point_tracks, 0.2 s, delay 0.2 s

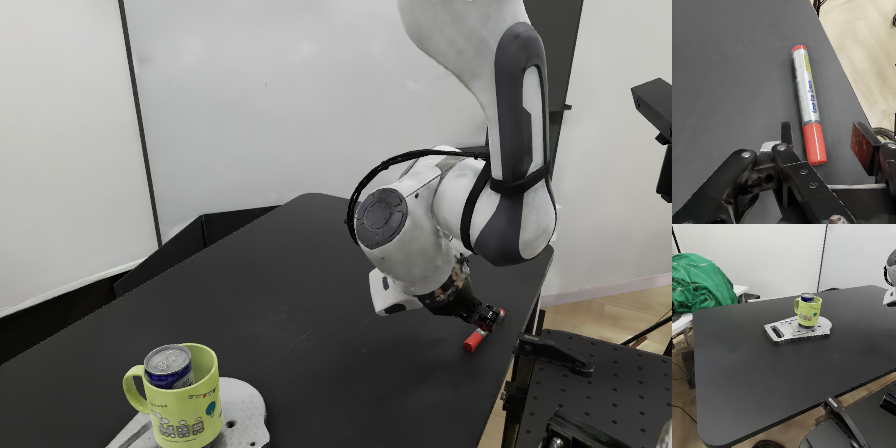R 216 149 820, 50 45 74, 70 30 -65, 47. Camera 540, 0 -91 -42
0: (446.2, 291.0, 0.730)
1: (453.7, 308.9, 0.841)
2: (490.1, 326.4, 0.798)

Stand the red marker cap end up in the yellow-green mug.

0: (446.5, 296.1, 0.734)
1: (452.7, 315.9, 0.844)
2: (489.1, 333.1, 0.801)
